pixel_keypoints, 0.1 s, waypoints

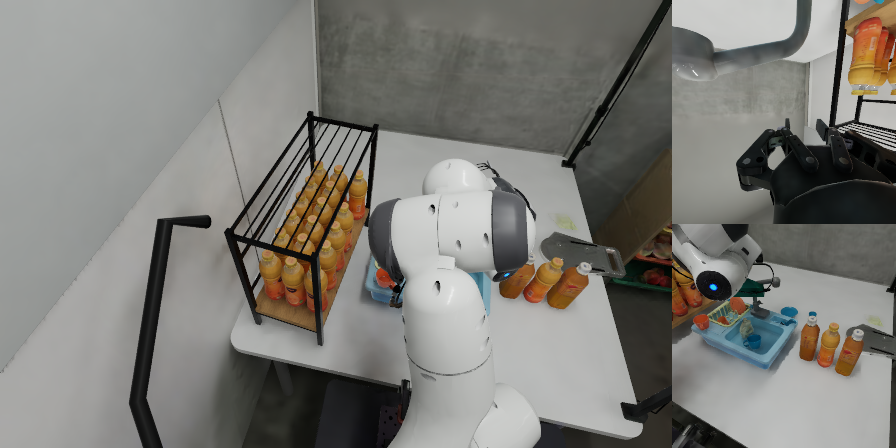R 320 -105 1133, -22 -65 73, -98 16 -15, 52. Camera 1152, 0 -65 -76

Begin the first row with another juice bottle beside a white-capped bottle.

R578482543573443541549451537
